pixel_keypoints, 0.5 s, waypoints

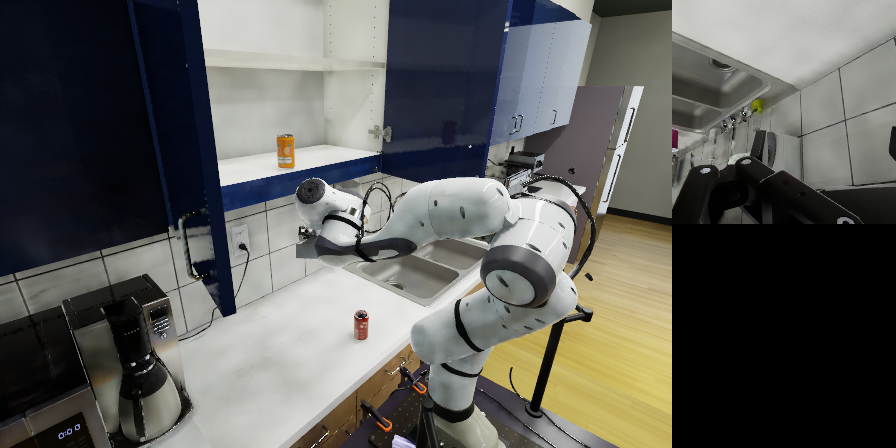R -31 60 1093, 7 39 92, -100 0 8, 88. Camera 888, 0 -93 -37

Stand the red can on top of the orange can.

R498593585524604563494595587
